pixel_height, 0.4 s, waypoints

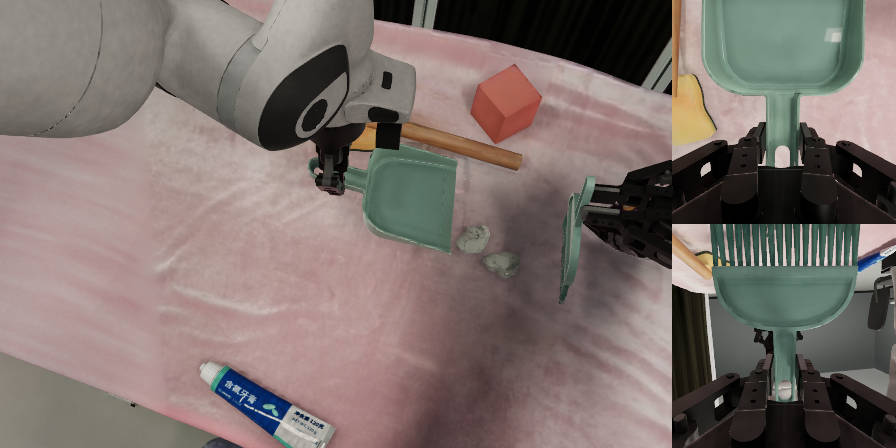R 295 626 363, -97 14 22, -23 -6 -97, 19. L 2 696 450, 4 100 1, -15 2 -99, 28. Camera 840, 0 88 48, 100 0 0

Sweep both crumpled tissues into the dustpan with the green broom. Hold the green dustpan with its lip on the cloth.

R589209165509502512481 L339196070498510500472
